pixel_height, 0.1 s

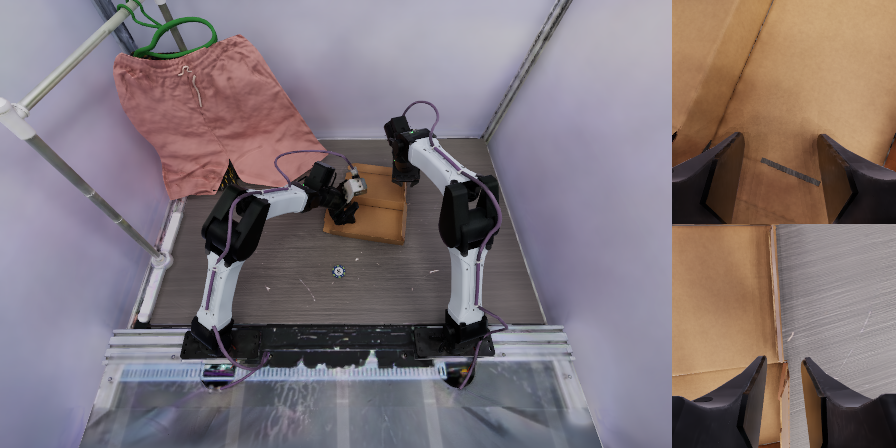R 215 763 587, 27 87 41, 96 -21 -19, 24. L 40 834 519, 78 61 16, 23 -3 -97, 55. Camera 855, -1 87 49, 100 1 0

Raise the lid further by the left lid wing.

R406184071489499503501 L351217009494500502499
